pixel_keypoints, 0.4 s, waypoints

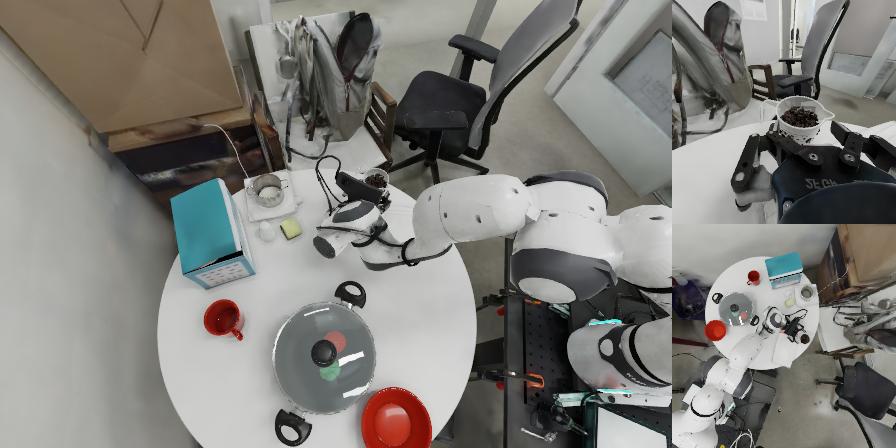R 127 -120 1003, 47 -53 71, 86 45 -23, 88. Camera 903, 1 -46 -89

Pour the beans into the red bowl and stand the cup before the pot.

R525467523523429521555450520
